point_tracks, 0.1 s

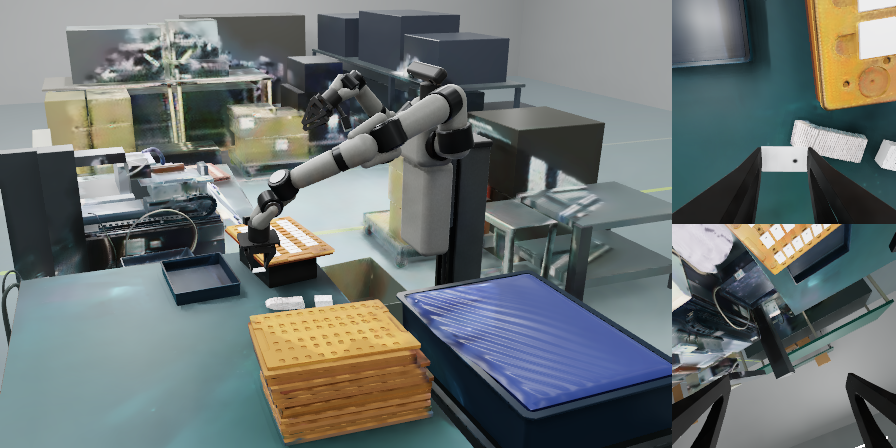R -93 -308 2134, -70 71 -5, 1 -6 -100, 89. L -206 111 1826, -7 85 53, 95 -11 30, 34. Camera 846, 0 -94 -34
0: (333.1, 97.4, 2.140)
1: (306.4, 127.9, 2.189)
2: (305.3, 120.8, 2.080)
10: (258.8, 227.7, 1.762)
11: (268.2, 264.7, 1.833)
12: (248.4, 267.2, 1.818)

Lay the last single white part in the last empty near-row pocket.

10: (277.0, 213.1, 1.780)
11: (281.7, 249.0, 1.856)
12: (263.6, 250.9, 1.838)
